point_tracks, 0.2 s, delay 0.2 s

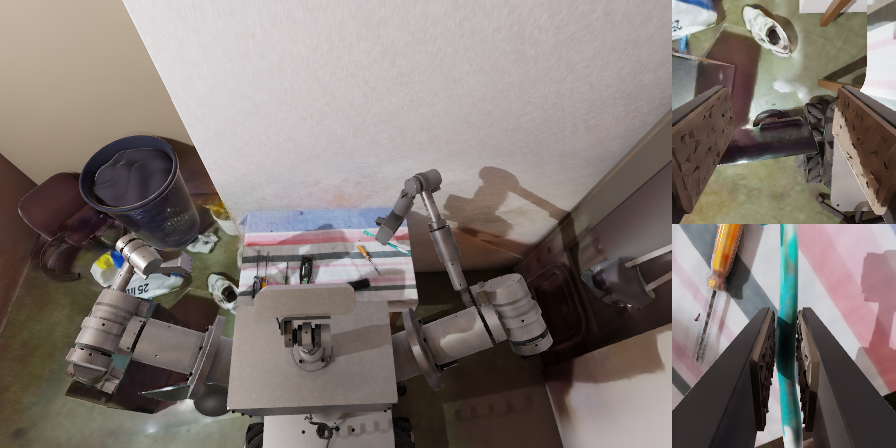R 168 55 1321, -16 54 82, 55 -64 53, 10. L -493 150 1187, 1 34 94, 100 -2 0, 50. Camera 1241, -1 -50 -87
0: (394.4, 220.9, 1.222)
1: (382.4, 242.9, 1.313)
2: (386.5, 237.1, 1.329)
10: (160.6, 262.6, 1.075)
11: (188.9, 271.9, 1.187)
12: (166.5, 272.3, 1.188)

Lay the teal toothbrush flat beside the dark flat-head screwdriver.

0: (364.8, 224.5, 1.215)
1: (352.1, 244.1, 1.308)
2: (356.2, 241.2, 1.318)
10: (160.6, 262.6, 1.075)
11: (188.8, 271.8, 1.187)
12: (166.6, 272.3, 1.188)
